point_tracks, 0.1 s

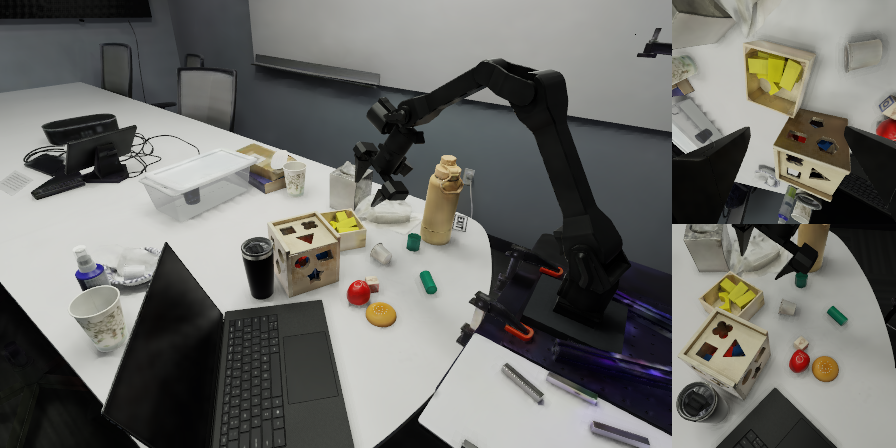R 78 -85 917, -42 65 63, 43 76 -50, 85. Camera 618, 2 -85 -53
0: (389.9, 155.4, 0.842)
1: (356.6, 177.1, 0.944)
2: (375.6, 205.9, 0.891)

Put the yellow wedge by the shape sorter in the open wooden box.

done
